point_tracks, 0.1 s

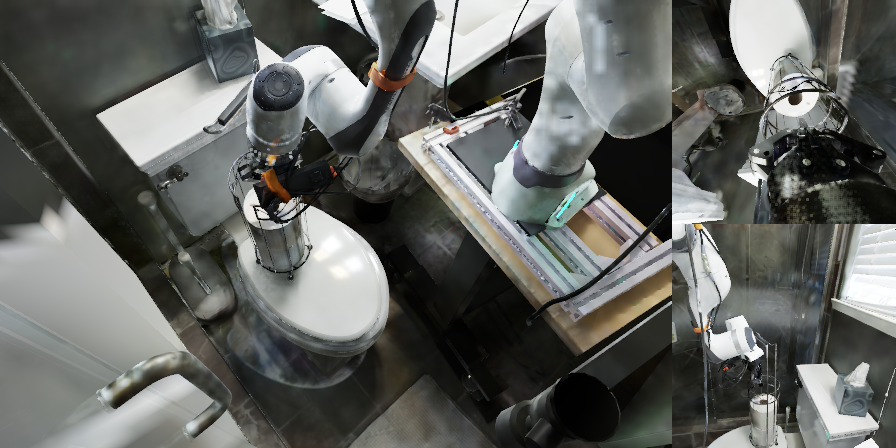R -140 -97 904, -19 25 95, -89 36 -28, 0. Camera 1161, 0 -53 -85
0: (272.1, 154.8, 0.791)
1: (273.5, 176.3, 0.907)
2: (264.5, 179.5, 0.902)

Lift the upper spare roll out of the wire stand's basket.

0: (268.7, 164.4, 0.822)
1: (272.2, 186.0, 0.938)
2: (263.7, 189.5, 0.933)
